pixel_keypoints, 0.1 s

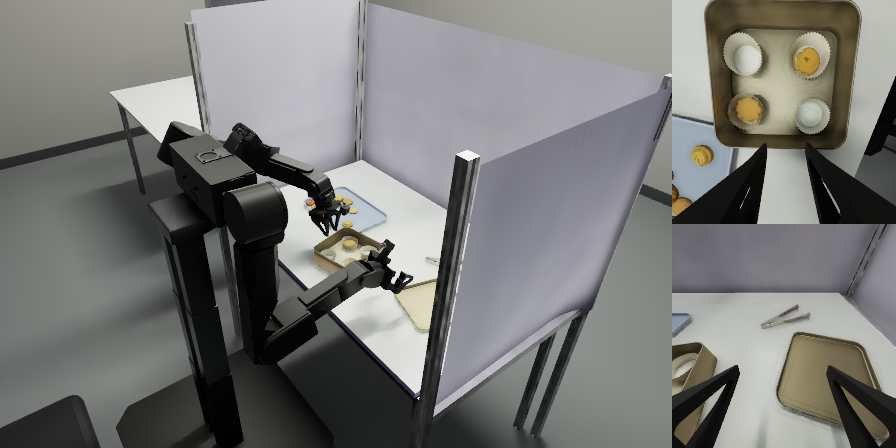R 191 139 1513, 76 -2 65, 59 46 -67, 99. L -19 22 1709, 22 89 40, -63 44 -64, 42. Camera 1075, 0 -83 -56

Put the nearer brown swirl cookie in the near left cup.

R535573499 L484453519488507518498492524
